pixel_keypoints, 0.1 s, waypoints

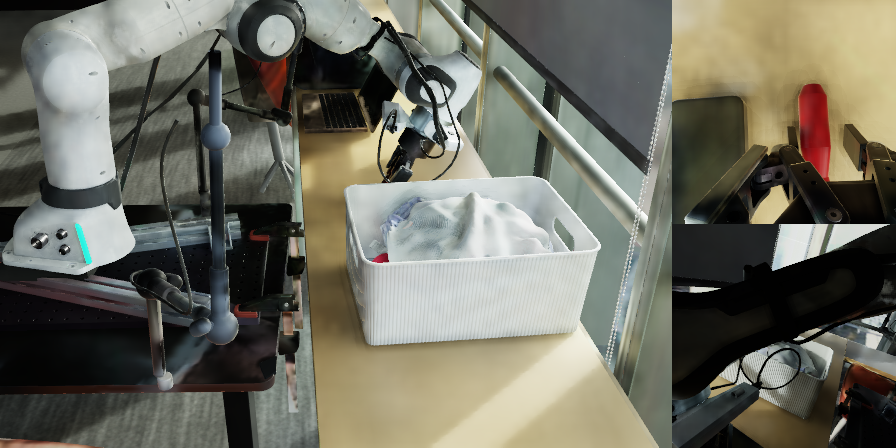R 111 -76 1693, -48 77 42, 4 -46 89, 44. Camera 742, 0 -88 -47

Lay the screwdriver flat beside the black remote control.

R581354482553430480553411484
